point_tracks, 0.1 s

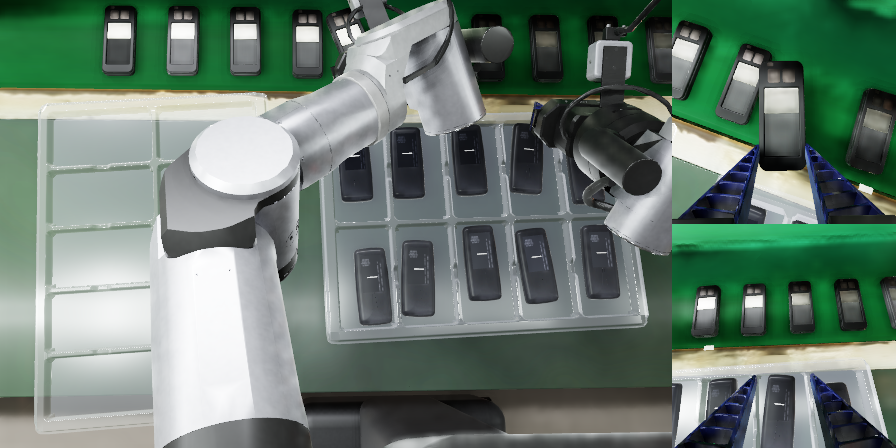R 303 -161 819, -5 -49 87, 100 1 6, 56. L 39 -230 864, -23 -30 92, 93 -35 12, 47. Camera 862, 6 -19 -98
0: (596.3, 138.5, 0.715)
1: (531.2, 105.4, 0.816)
2: (585.7, 106.5, 0.821)
10: (389.3, 69.0, 0.753)
11: (384.3, 56.4, 0.868)
12: (341.5, 71.1, 0.860)

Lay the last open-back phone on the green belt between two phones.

0: (599.5, 140.4, 0.714)
1: (534.1, 107.0, 0.816)
2: (588.7, 107.8, 0.820)
10: (389.2, 70.1, 0.768)
11: (387.8, 59.7, 0.882)
12: (351.1, 66.5, 0.877)
